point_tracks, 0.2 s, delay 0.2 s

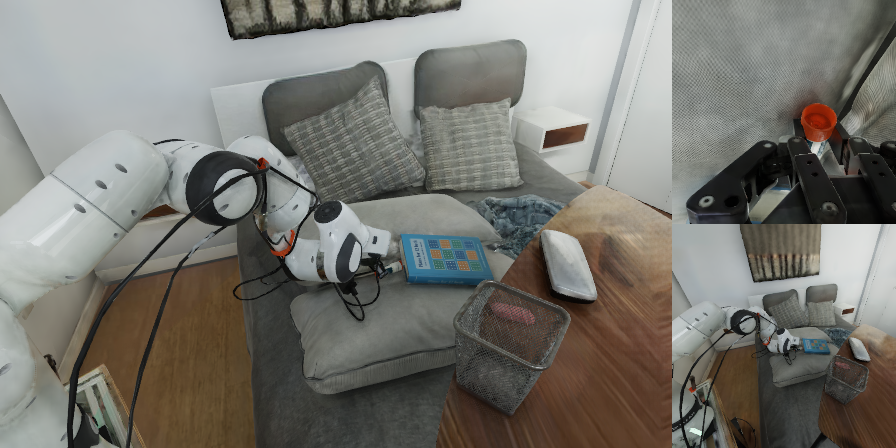R 132 133 1141, 45 47 76, -45 -62 65, 27. Camera 404, -7 -85 -52
0: (365.7, 253.0, 1.049)
1: (386.2, 276.0, 1.126)
2: (377.7, 264.8, 1.156)

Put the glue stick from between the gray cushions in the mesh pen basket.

0: (361.7, 249.5, 1.036)
1: (380.2, 269.6, 1.121)
2: (376.6, 264.7, 1.134)
